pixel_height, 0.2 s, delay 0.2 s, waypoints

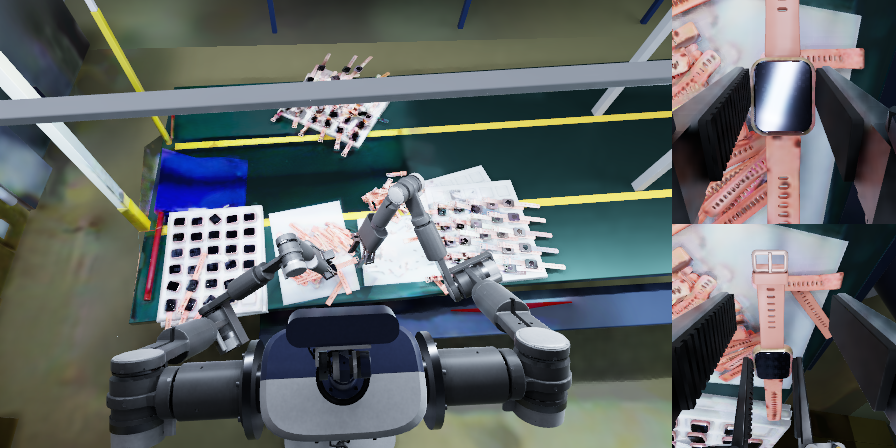R 60 1186 520, -31 94 -15, 38 -2 -92, 51. L -21 1211 494, 33 93 15, 38 2 -92, 35. Camera 1314, 0 88 48, 100 0 0

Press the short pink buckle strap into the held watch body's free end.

R371254141501500500504 L335267101500500500465
